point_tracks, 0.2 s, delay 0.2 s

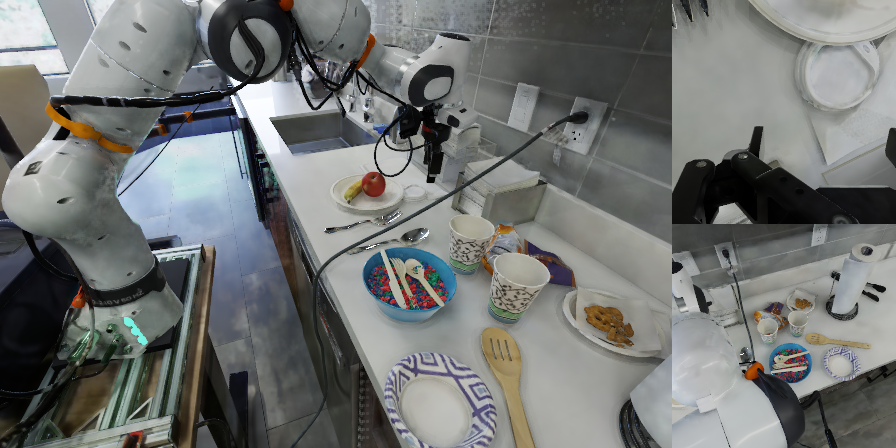R 259 -142 923, 3 73 68, 10 -68 73, 88. Camera 506, -3 -83 -56
0: (436.1, 134.1, 0.841)
1: (430.4, 184.7, 0.884)
2: (426.5, 162.9, 0.962)

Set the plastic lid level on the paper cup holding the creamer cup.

0: (433.4, 138.4, 0.875)
1: (429.2, 186.9, 0.918)
2: (424.3, 165.3, 0.996)
